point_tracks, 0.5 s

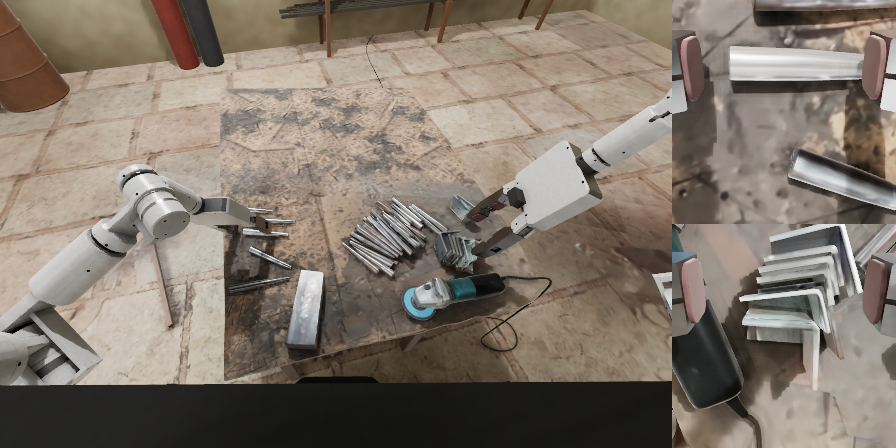R 381 27 788, -36 49 80, 19 -79 58, 101. L -277 16 954, 17 21 96, 98 1 -18, 102. Base. Camera 812, 0 -59 -81
0: (514.2, 210.7, 0.693)
1: (478.6, 252.9, 0.753)
2: (474.9, 216.5, 0.823)
10: (232.7, 220.9, 0.838)
11: (269.0, 229.2, 0.943)
12: (234.4, 228.8, 0.965)
base: (0.000, 0.000, 0.000)

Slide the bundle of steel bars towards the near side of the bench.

0: (514.3, 210.7, 0.692)
1: (478.6, 252.9, 0.753)
2: (474.9, 216.4, 0.823)
10: (248.0, 220.7, 0.841)
11: (282.8, 228.9, 0.945)
12: (247.9, 228.7, 0.967)
